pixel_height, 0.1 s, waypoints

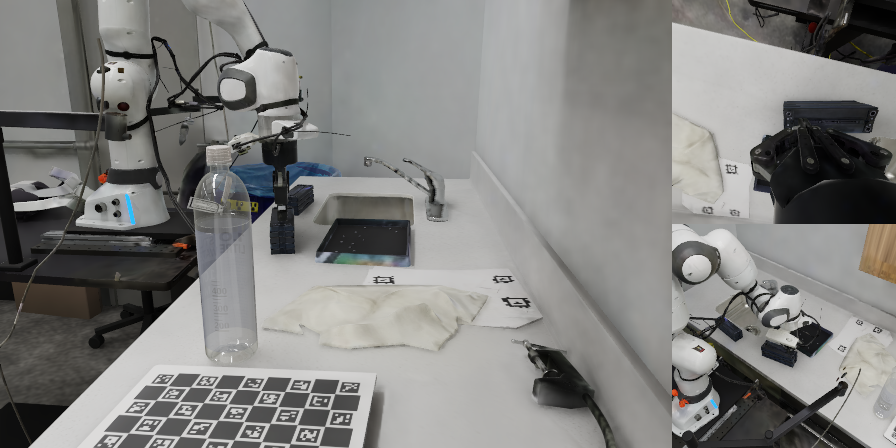R -120 307 1132, 0 100 -1, -7 1 100, 4. Camera 387, 0 28 96, 100 1 0

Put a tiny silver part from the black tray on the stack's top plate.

R283214081501499500496
